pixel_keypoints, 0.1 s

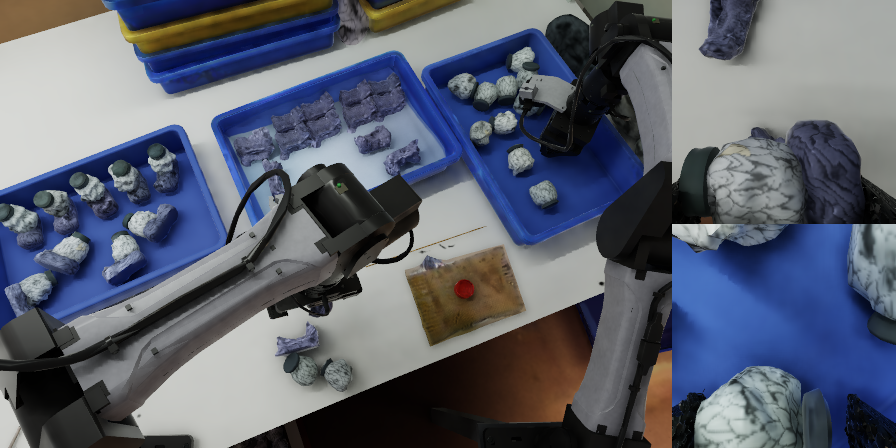R 395 -156 771, 2 30 96, 51 -82 25, 70. L -47 92 578, -24 38 89, 92 -20 33, 69. Camera 702, 0 -35 -94

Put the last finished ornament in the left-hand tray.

R780286389724378412745317406 L447535474467562481408594484
